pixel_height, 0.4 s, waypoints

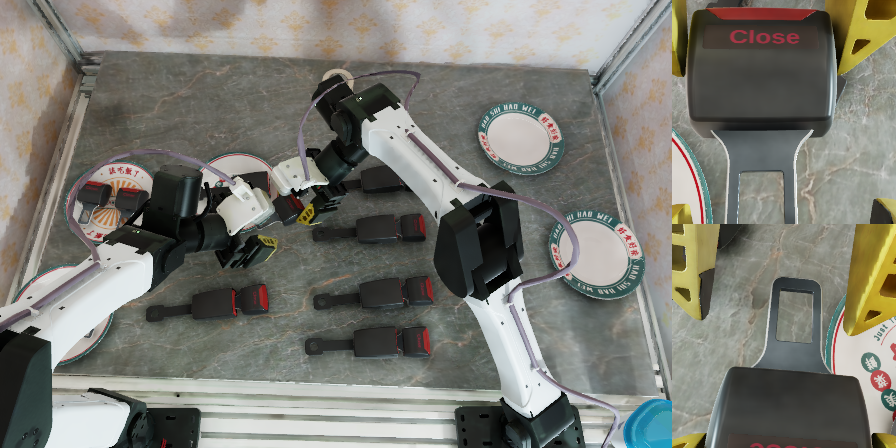R -55 734 352, -64 68 -36, -57 -11 82, 53. L -110 744 315, 65 66 38, 51 -1 -86, 61. Camera 839, 2 92 40, 100 -2 0

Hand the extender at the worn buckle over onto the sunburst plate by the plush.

R294205105499500500460 L261223100502499499499
